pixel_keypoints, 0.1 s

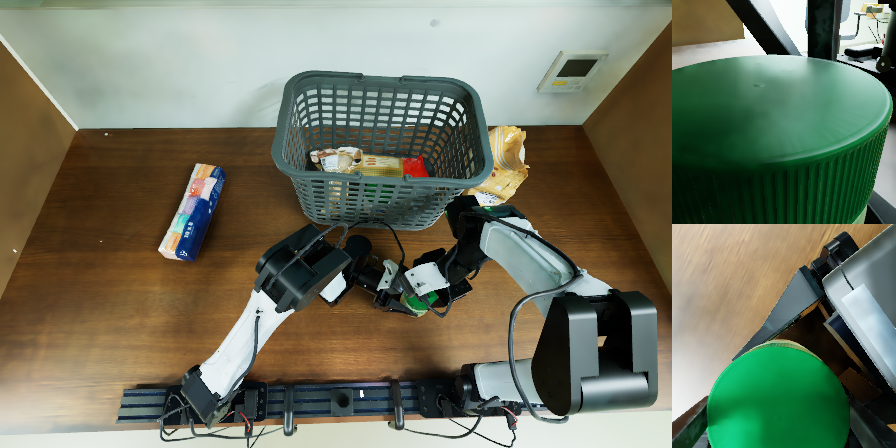R 190 147 740, -37 60 71, -47 -78 42, 66. L 190 176 782, 89 43 -16, -46 77 -45, 63. Camera 802, 2 -48 -88

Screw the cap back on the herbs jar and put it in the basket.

R620561509596625510578583503 L535579500577634505587597495
